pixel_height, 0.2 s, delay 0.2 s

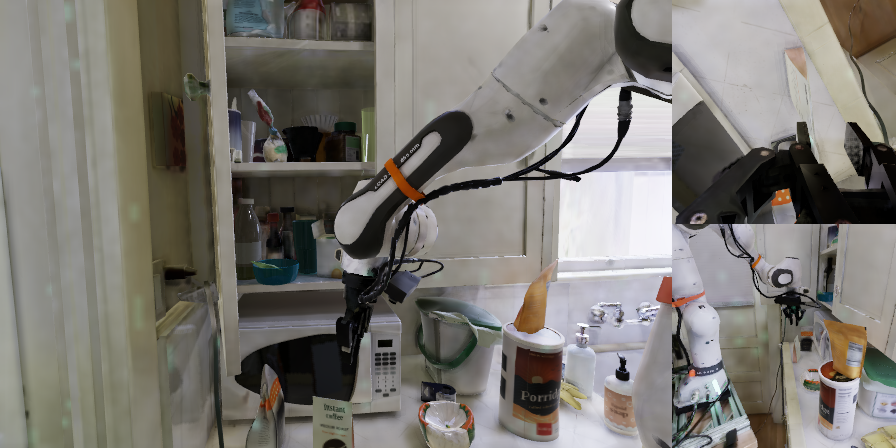R 26 315 662, -15 99 4, -43 -3 -90, 32. Camera 576, 0 8 100, 100 1 0

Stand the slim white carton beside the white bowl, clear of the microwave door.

R342372220503487504499
